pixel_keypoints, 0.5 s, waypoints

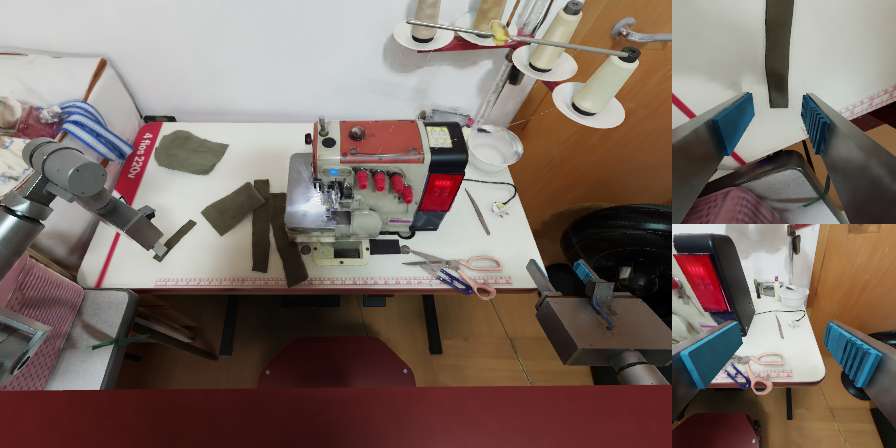R 386 78 557, 0 -61 79, 100 1 1, 74. L -420 46 728, 1 49 87, 86 44 -25, 43. Base. Head 0 60. Camera 709, 0 -49 -87

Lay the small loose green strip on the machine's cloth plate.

R765656500 L293501548330547542313530540 B500500500 E500499
